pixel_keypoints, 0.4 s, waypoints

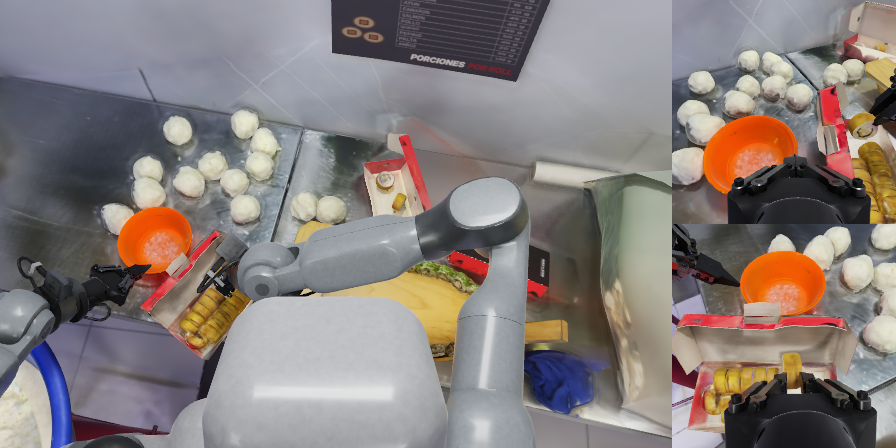R -234 104 1200, -43 10 90, 57 -74 35, 16. L -383 87 1188, 47 -28 84, 80 54 -27, 0. Camera 1253, -1 -43 -90

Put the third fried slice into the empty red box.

R400546426379560433388541432 L267596500
